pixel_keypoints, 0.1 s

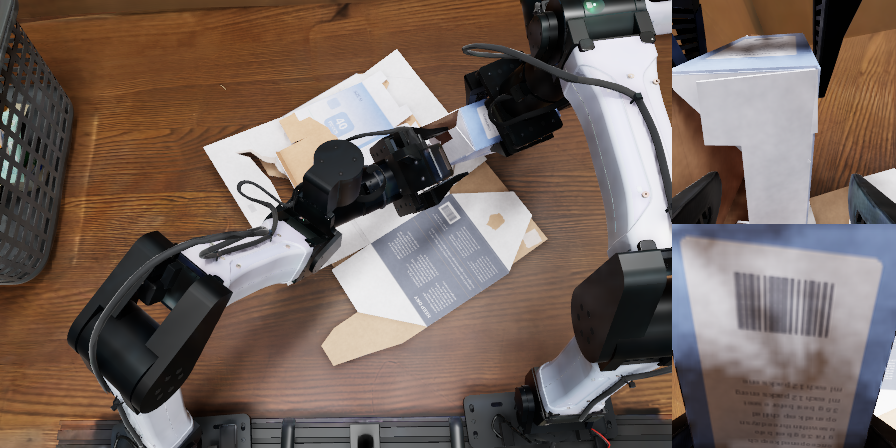R 194 -129 734, -20 19 96, 41 91 -9, 61. L 150 -93 760, 88 -40 25, 41 91 0, 60. Camera 870, -7 -33 -94

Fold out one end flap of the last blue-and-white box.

R699293500642331497655371503 L533458503622449505596365506
